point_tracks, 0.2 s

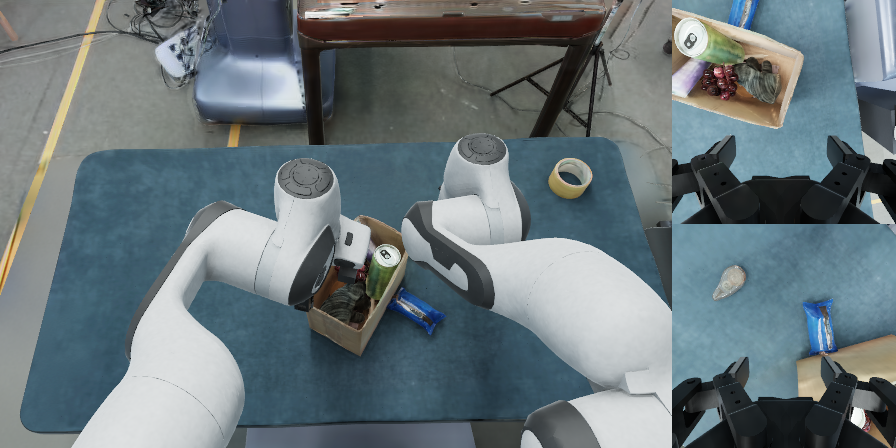R 224 52 1066, 4 49 87, -72 62 -31, 70. L -39 99 952, -1 48 88, -23 86 -47, 85. Camera 1166, -1 -49 -87
0: (459.3, 219.7, 0.962)
1: (464.6, 236.0, 1.080)
2: (434.6, 264.7, 1.052)
10: (311.5, 250.5, 0.846)
11: (306.2, 307.7, 0.927)
12: (320.8, 253.7, 0.976)

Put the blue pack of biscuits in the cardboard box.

0: (484.5, 220.9, 0.962)
1: (486.4, 238.4, 1.080)
2: (454.4, 264.2, 1.053)
10: (341.5, 247.0, 0.864)
11: (333.2, 304.0, 0.944)
12: (348.5, 251.9, 0.994)
